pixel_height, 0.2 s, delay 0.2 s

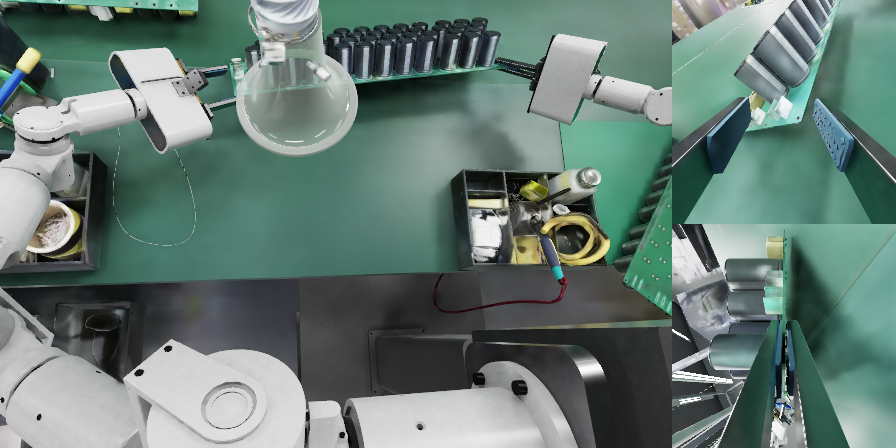R 473 721 569, -70 46 54, 13 83 -55, 2. L -95 695 443, 67 48 56, 52 23 -82, 51. Camera 809, 14 96 26, 99 -15 0

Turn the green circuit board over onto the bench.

R502066093494501505498 L223087112514505513492
